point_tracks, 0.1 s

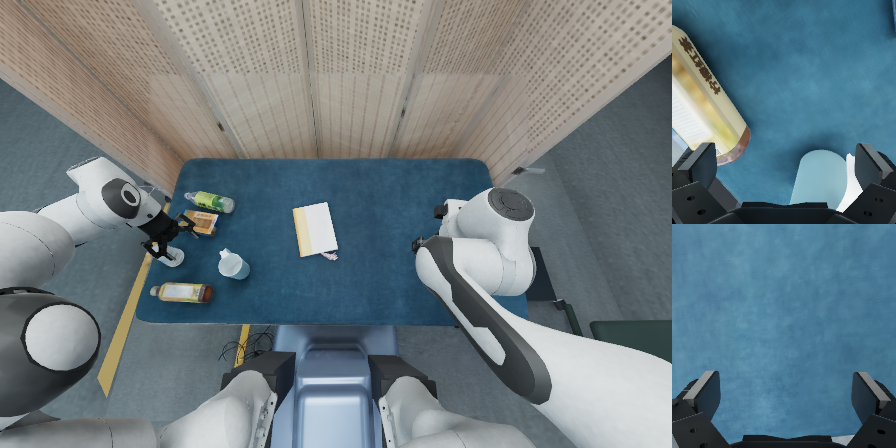R 281 88 669, 1 37 93, 99 14 -6, 80. L -502 77 759, 22 65 72, 49 -71 50, 85. Camera 870, 0 -38 -93
0: (450.9, 241.9, 0.558)
1: (414.9, 251.8, 0.672)
2: (449.5, 256.8, 0.666)
10: (156.2, 223.4, 0.672)
11: (197.3, 235.5, 0.785)
12: (171.2, 259.7, 0.733)

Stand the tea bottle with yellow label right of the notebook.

0: (450.9, 241.9, 0.558)
1: (414.9, 251.7, 0.672)
2: (449.5, 256.8, 0.666)
10: (124.6, 248.1, 0.641)
11: (174.5, 249.6, 0.757)
12: (154.4, 280.0, 0.712)
